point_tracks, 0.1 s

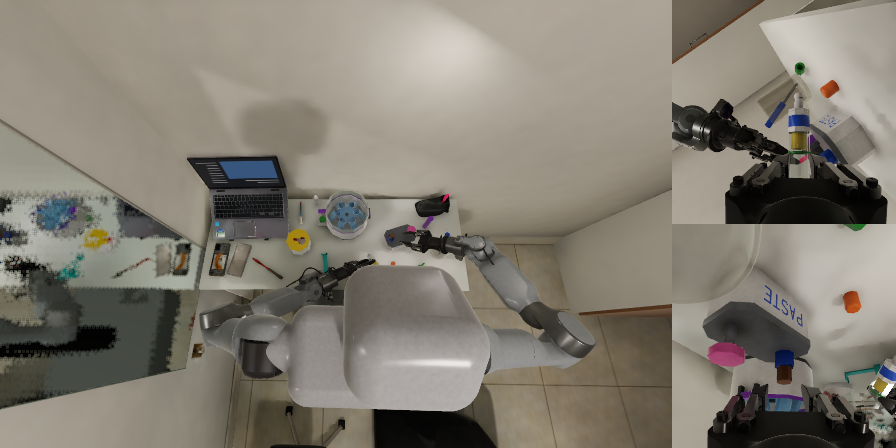R 284 59 1222, -74 -12 66, -41 85 -31, 39. L 150 154 1207, 91 -34 24, -31 -16 94, 24. Camera 1296, -2 -36 -93
0: (430.0, 242.5, 1.143)
1: (405.3, 231.9, 1.231)
2: (400.5, 244.1, 1.213)
10: (345.9, 271.5, 1.178)
11: (369.5, 259.3, 1.228)
12: (374.0, 262.2, 1.187)

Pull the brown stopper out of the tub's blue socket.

0: (428.5, 242.5, 1.147)
1: (403.9, 232.0, 1.235)
2: (399.2, 244.3, 1.217)
10: (345.9, 271.5, 1.178)
11: (370.7, 260.1, 1.217)
12: (372.7, 261.4, 1.198)
